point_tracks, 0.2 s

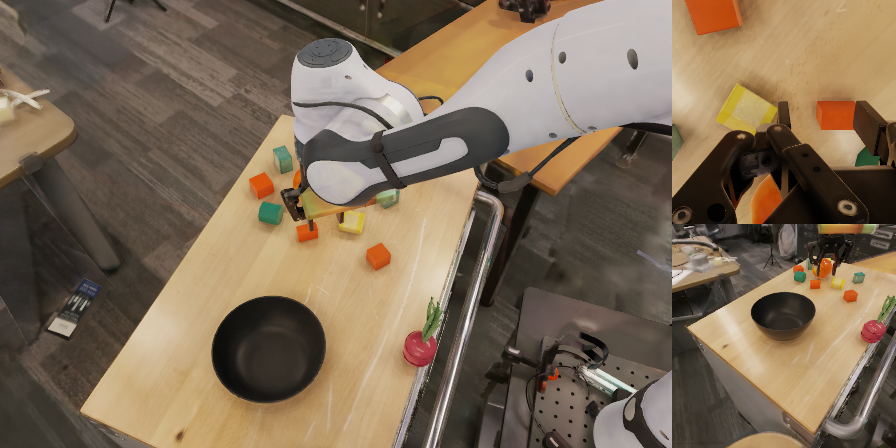R -19 -7 937, 0 59 80, -94 27 -20, 51. Camera 817, 0 -60 -80
0: (324.0, 173.9, 0.841)
1: (344.3, 214.8, 0.944)
2: (305.4, 225.7, 0.930)

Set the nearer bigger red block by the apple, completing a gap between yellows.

0: (359.8, 181.0, 0.819)
1: (375.7, 220.3, 0.925)
2: (338.2, 235.2, 0.906)
